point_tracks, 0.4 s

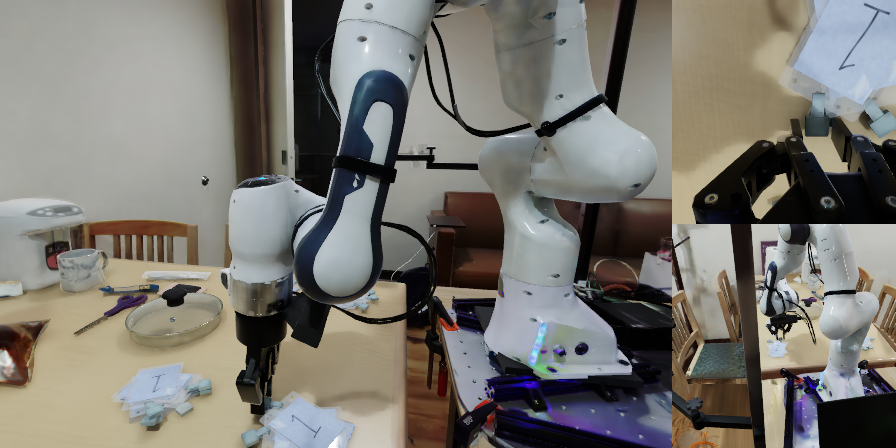R -117 273 536, -6 96 28, -12 27 -96, 33. Camera 417, 1 -97 -23
0: (262.2, 331.1, 0.502)
1: (267.2, 385.3, 0.561)
2: (256.1, 410.7, 0.510)

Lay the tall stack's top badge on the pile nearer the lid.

0: (261.6, 329.9, 0.502)
1: (263.8, 391.4, 0.545)
2: (259.6, 401.0, 0.526)
